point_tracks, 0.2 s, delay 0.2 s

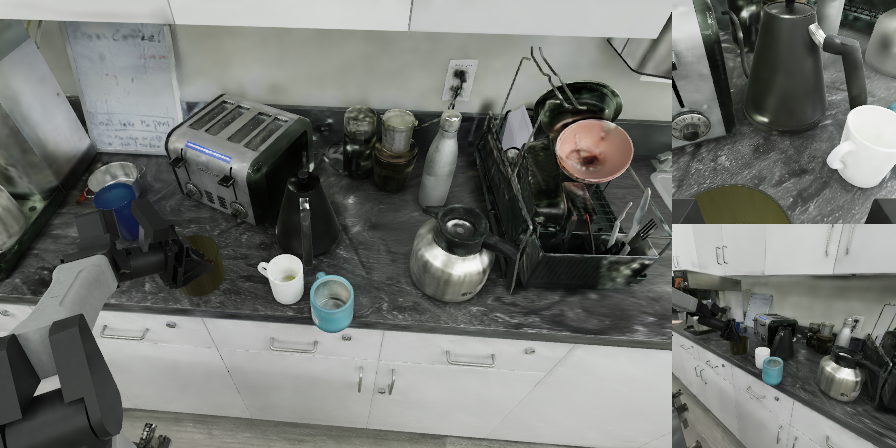R -263 78 806, 72 -18 68, 64 55 -53, 34. Camera 944, 0 -67 -74
0: (139.9, 280.0, 0.725)
1: (196.8, 255.5, 0.821)
2: (209.5, 272.0, 0.792)

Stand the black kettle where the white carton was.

0: (149.8, 259.3, 0.710)
1: (211.6, 240.0, 0.797)
2: (222.0, 256.0, 0.763)
